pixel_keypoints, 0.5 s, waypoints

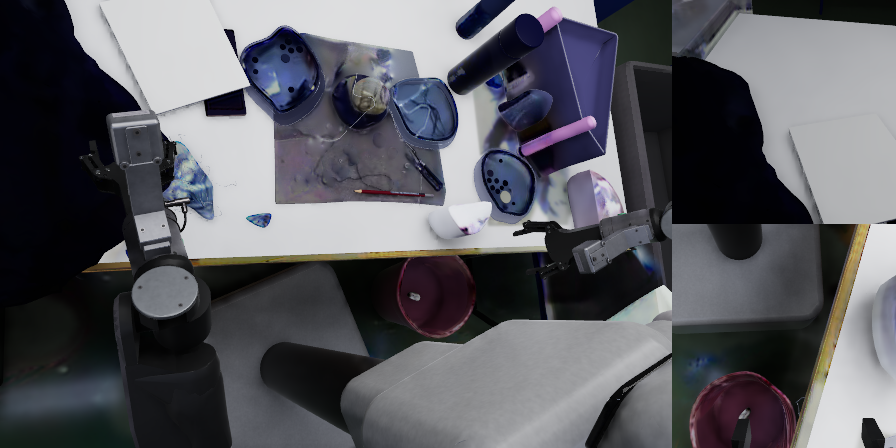R 367 53 956, -72 24 65, -32 -95 -2, 70. L -267 -100 638, -41 -70 58, 90 -21 39, 70. Camera 849, 36 -17 -92

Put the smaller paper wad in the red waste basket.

R751470473690530469676457472
